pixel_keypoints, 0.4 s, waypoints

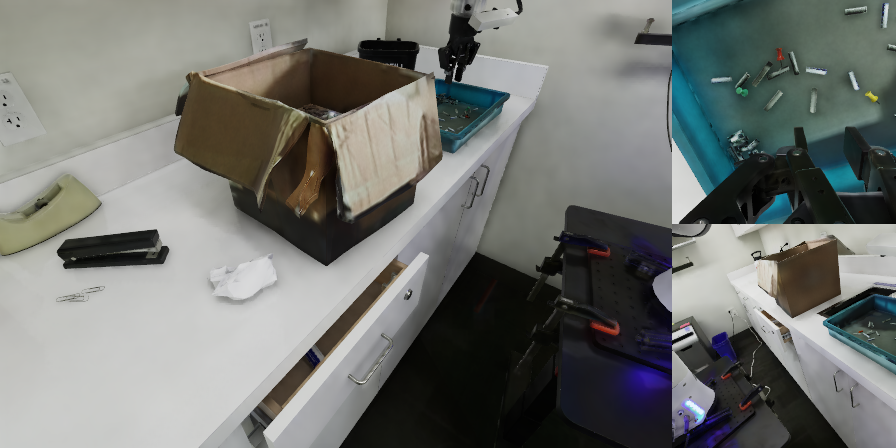R 342 -422 1000, 3 75 66, -86 35 -37, 34. Camera 439, -1 -76 -64

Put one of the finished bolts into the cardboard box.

R625212501622280498610284500
